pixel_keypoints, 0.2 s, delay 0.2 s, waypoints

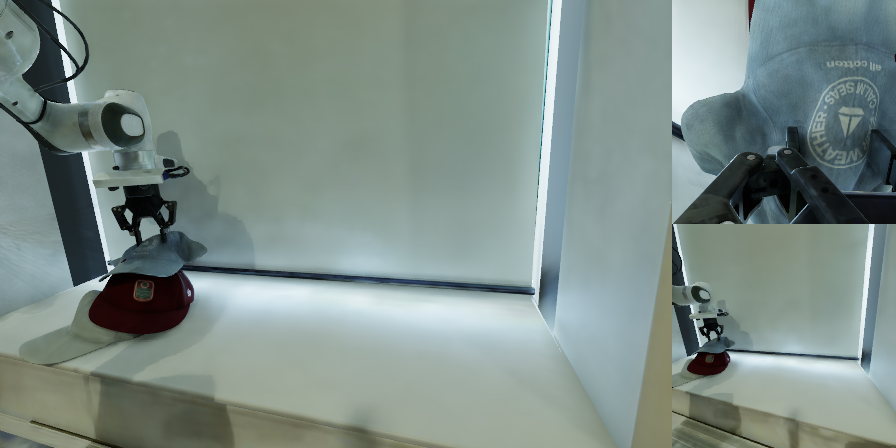R -457 42 827, 6 97 22, -98 11 -19, 52. Camera 356, -6 -97 -22

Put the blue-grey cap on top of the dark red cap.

R302403475335475481288481472
